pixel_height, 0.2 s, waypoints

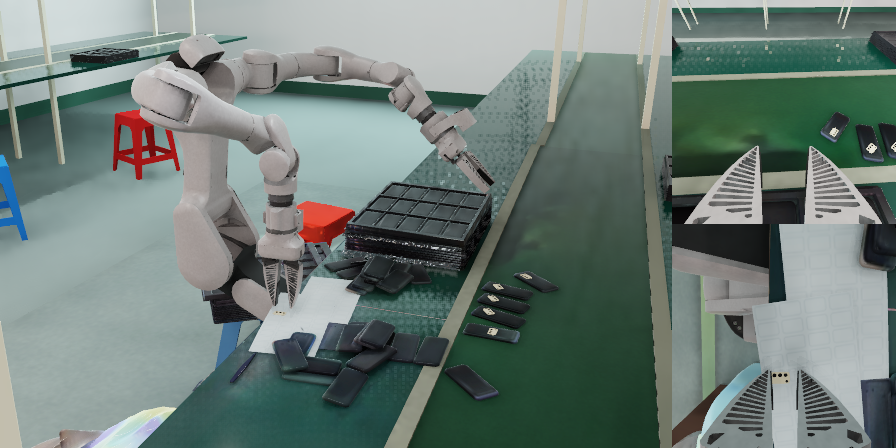R -122 765 1576, 0 100 -1, 96 0 -30, 33. L 417 606 1983, 65 70 -28, -39 0 -92, 60. Camera 799, 0 34 94, 100 0 0

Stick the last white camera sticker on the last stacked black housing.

R284300035500499499501 L487184194500500500501
